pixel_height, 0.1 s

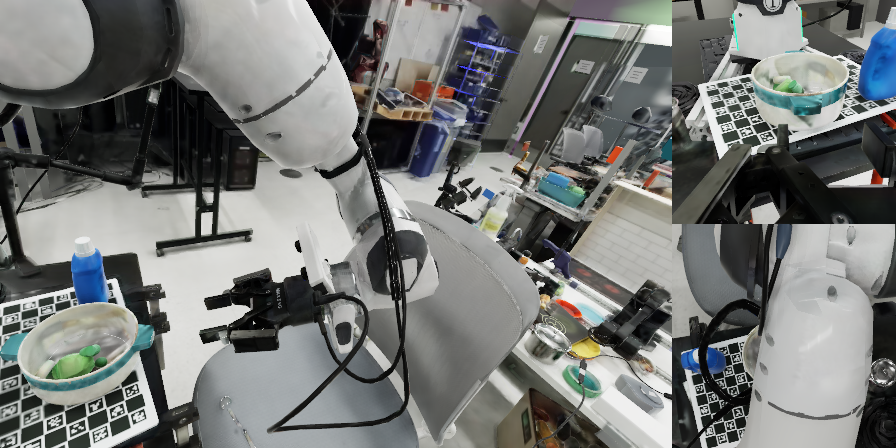R -102 388 343, -93 27 -23, -24 2 97, 58. Camera 657, 11 49 87, 98 -22 0

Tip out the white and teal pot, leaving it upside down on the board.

R203315278501495502499
